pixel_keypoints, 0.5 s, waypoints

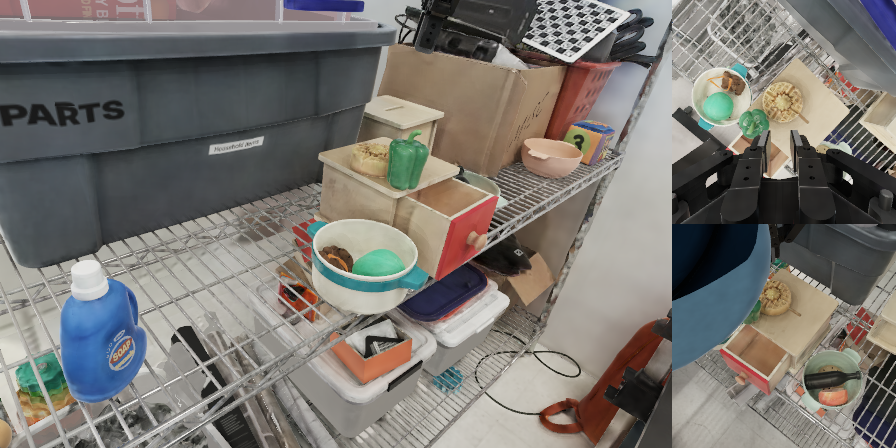R 105 -221 504, -24 80 55, 5 -55 83, 19. Camera 346, 9 -85 -51

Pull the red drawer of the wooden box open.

R644209601625371593605356573
